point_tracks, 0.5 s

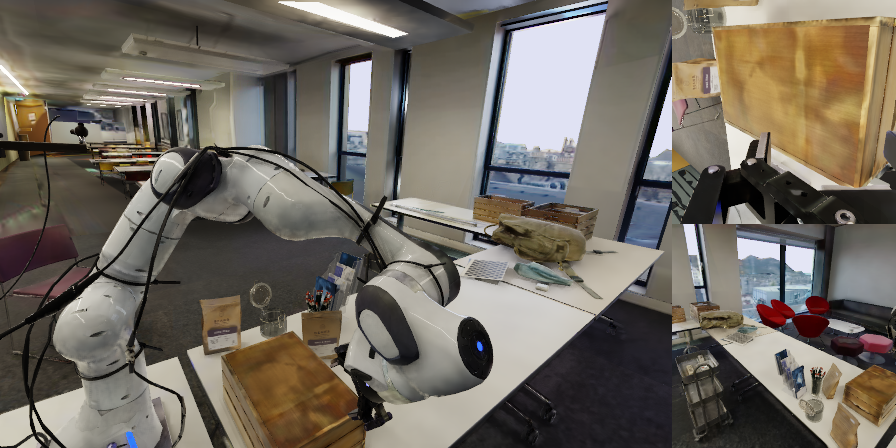R 12 321 636, -46 51 73, 37 85 -36, 87. Camera 717, 3 -97 -26
0: (376.2, 378.5, 0.549)
1: (332.2, 361.2, 0.656)
2: (353.1, 418.1, 0.617)

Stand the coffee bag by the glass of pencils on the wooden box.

0: (374.4, 374.6, 0.552)
1: (331.5, 356.4, 0.660)
2: (352.3, 412.8, 0.623)
